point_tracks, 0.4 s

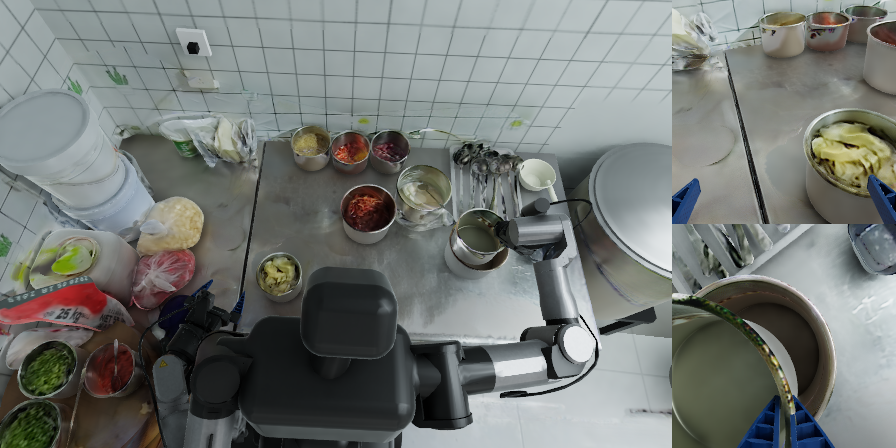R 511 59 1189, 12 15 98, 77 61 -18, 6. L -321 192 1147, 31 -67 68, 94 30 -13, 101. Camera 1311, 0 -46 -89
0: (517.6, 239.2, 1.072)
1: (500.6, 241.0, 1.192)
2: (507.8, 246.2, 1.187)
10: (204.6, 323.9, 1.066)
11: (245.4, 296.3, 1.140)
12: (207.9, 282.9, 1.155)

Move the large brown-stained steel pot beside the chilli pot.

0: (485.8, 237.9, 1.057)
1: (467.6, 240.0, 1.176)
2: (473.8, 242.5, 1.176)
